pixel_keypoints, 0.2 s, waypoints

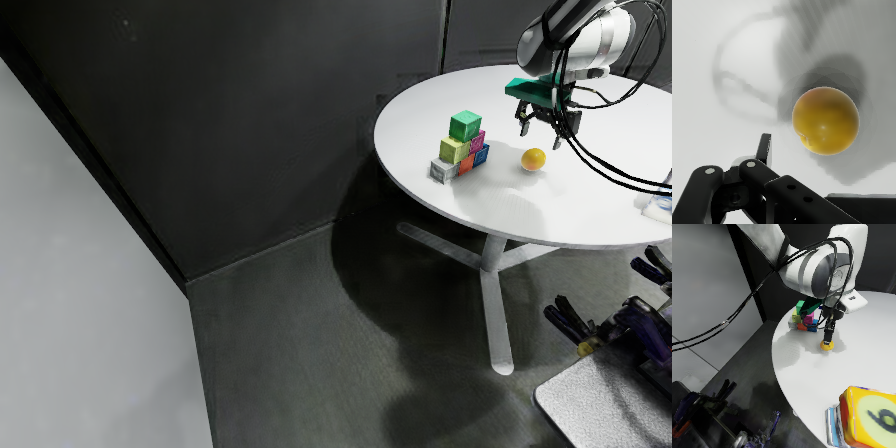R 525 -211 886, 15 72 68, -51 -53 67, 88. Camera 614, -11 -70 -70

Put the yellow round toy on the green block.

R715319505720398509682373505
